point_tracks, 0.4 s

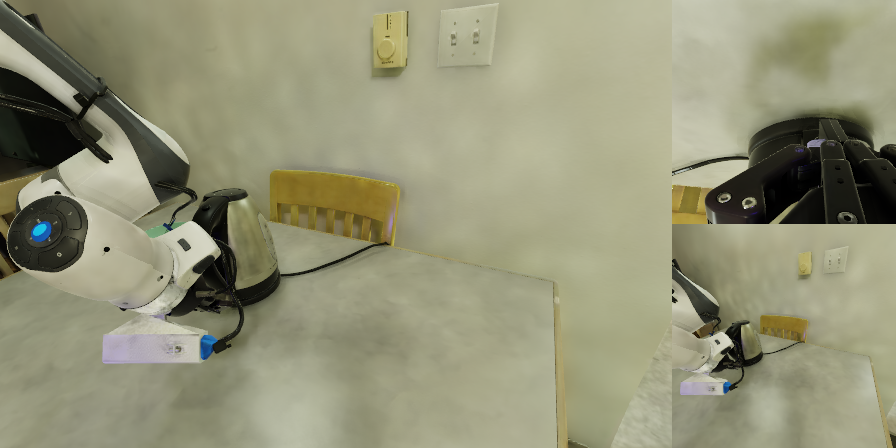R -219 150 601, 10 42 90, -99 1 10, 1. Camera 443, -7 -89 -45
0: (180.5, 291.2, 0.492)
1: (220.5, 307.1, 0.600)
2: (209.4, 307.0, 0.602)

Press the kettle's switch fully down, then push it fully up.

0: (181.3, 283.2, 0.493)
1: (221.1, 298.3, 0.602)
2: (210.3, 298.3, 0.604)
